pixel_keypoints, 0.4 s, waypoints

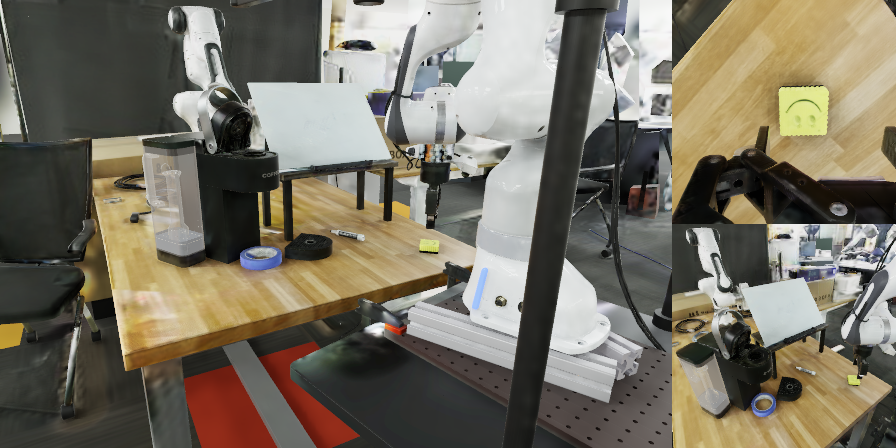R 254 -1 1211, 0 95 31, -26 30 -92, 88. Camera 457, 0 -95 -31

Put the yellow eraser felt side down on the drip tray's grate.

R596450517594505517591524518
